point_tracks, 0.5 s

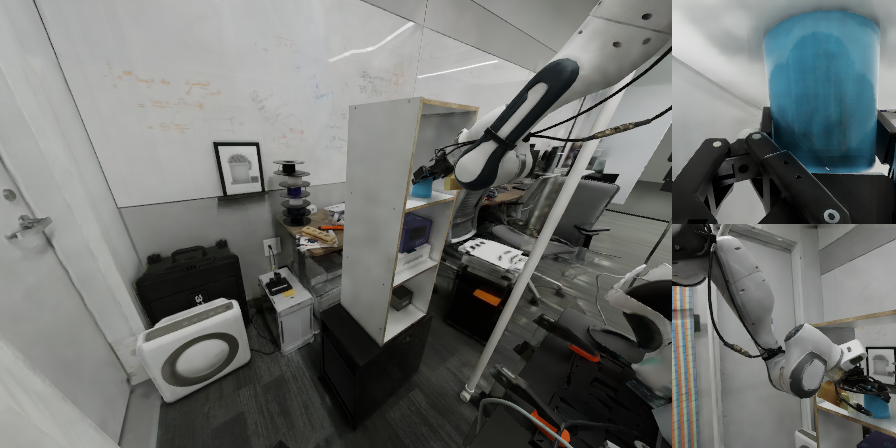R 319 -159 793, -27 26 93, -94 12 -31, 66. Camera 218, 3 -92 -40
0: (445.3, 164.7, 0.682)
1: (430.7, 180.8, 0.807)
2: (411.8, 182.1, 0.780)

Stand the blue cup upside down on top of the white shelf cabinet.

0: (465.4, 155.4, 0.617)
1: (441.7, 174.7, 0.735)
2: (431.1, 175.2, 0.722)
